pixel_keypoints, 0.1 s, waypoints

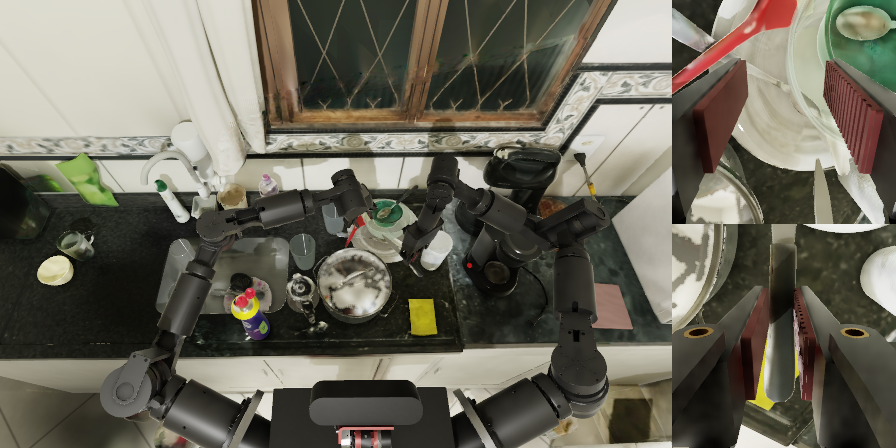R 223 107 1151, -2 48 88, 82 -49 28, 14. L 89 -13 1243, 20 27 94, 83 -55 -2, 44. Camera 1227, -1 -52 -86

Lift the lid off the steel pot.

R581527501571555503575550499 L523481491537491491517507492
